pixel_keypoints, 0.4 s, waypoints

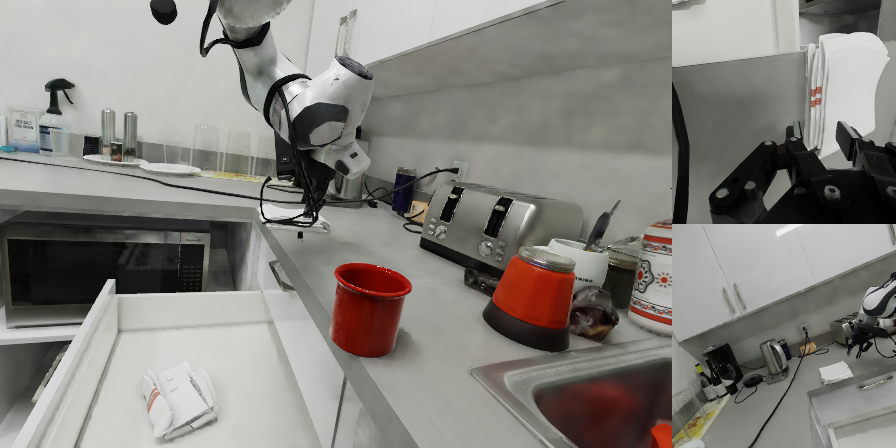R -68 -40 780, -29 63 72, -14 -77 62, 40. Camera 222, 16 -96 -23

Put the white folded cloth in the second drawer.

R483409507471479506468455501
